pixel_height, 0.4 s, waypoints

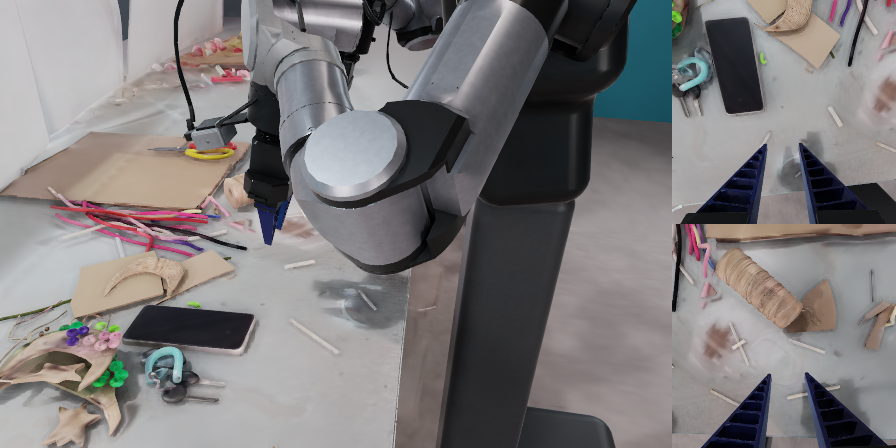R -22 395 1025, -30 95 0, 15 5 99, 38. L -82 390 659, -20 98 9, 25 -4 97, 37. Camera 520, 0 50 87, 100 0 0

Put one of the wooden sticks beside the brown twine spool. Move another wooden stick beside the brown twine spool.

R349141115500502475486 L309231119493496484487
